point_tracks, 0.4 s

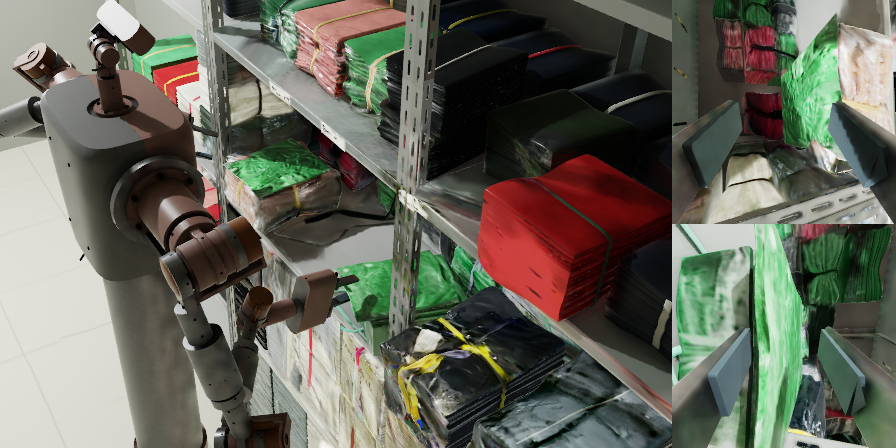R 32 149 1936, 74 -19 64, 23 -83 -51, 45. L -338 -212 2257, 94 22 25, -31 85 42, 60. Camera 1378, 0 -82 -58
0: (310.4, 301.3, 1.859)
1: (346.5, 299.1, 1.953)
2: (353.2, 277.0, 1.920)
10: (166.5, 134.4, 2.226)
11: (207.0, 158.5, 2.274)
12: (214.4, 132.0, 2.239)

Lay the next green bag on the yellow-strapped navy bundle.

0: (312.9, 298.0, 1.855)
1: (351.2, 288.4, 1.938)
2: (353.4, 281.4, 1.927)
10: (166.5, 134.4, 2.226)
11: (207.1, 158.3, 2.273)
12: (214.4, 132.0, 2.240)
